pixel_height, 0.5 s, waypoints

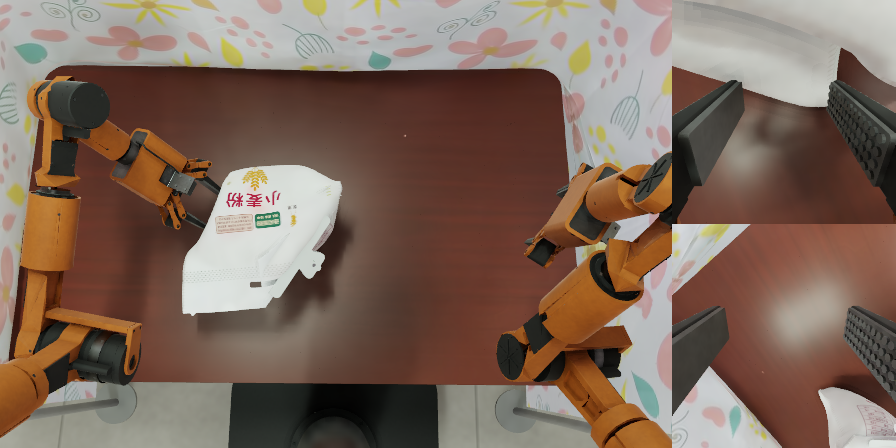R 288 774 196, 7 99 15, -55 17 -82, 71. L -208 959 261, 46 86 -20, -39 0 -92, 55. Camera 1048, 0 97 24, 100 0 0

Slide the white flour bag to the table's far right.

R548220274501499500501 L228219089500488496501
